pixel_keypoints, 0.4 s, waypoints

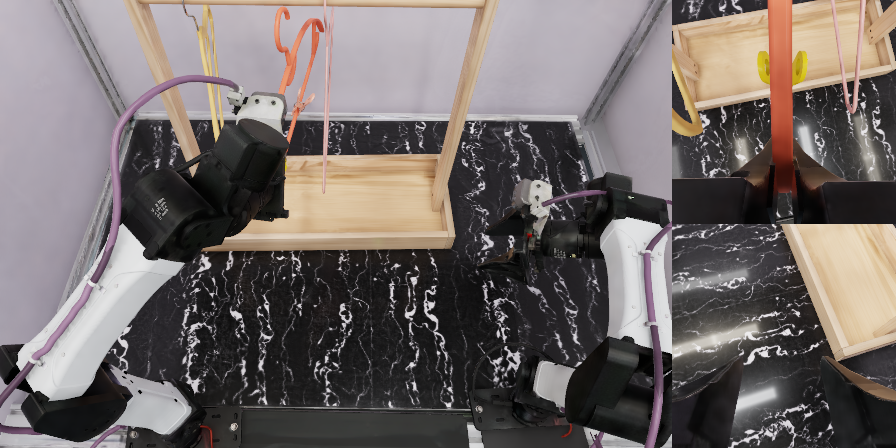R 254 38 846, -88 -3 48, 29 -83 47, 64. L -89 -51 729, 18 -37 91, 98 13 -14, 8. Camera 960, -1 -53 -85

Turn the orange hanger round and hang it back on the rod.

R730540500648569499655501501 L408470497438418494424417491
